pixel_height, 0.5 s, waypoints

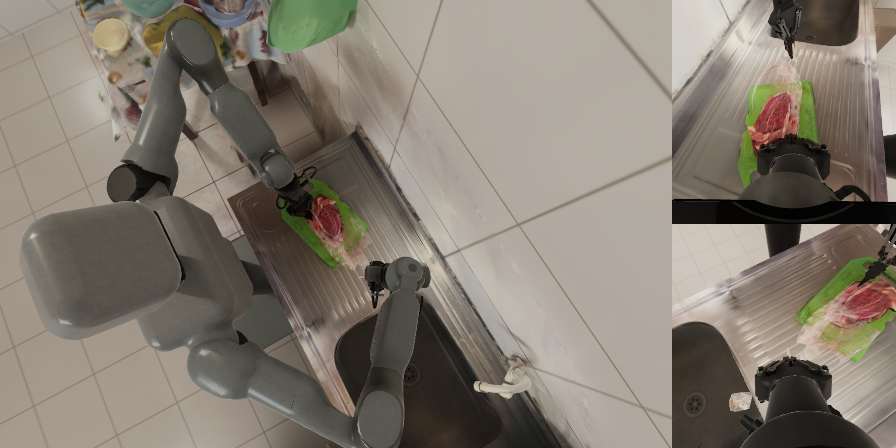R 81 1211 42, -26 96 1, 1 -1 100, 2. L -102 1207 236, 30 90 -32, -71 -1 -70, 0. Camera 1365, -1 98 18, 100 1 0

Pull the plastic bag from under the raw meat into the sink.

R366277153500501500498 L313218158501500499500
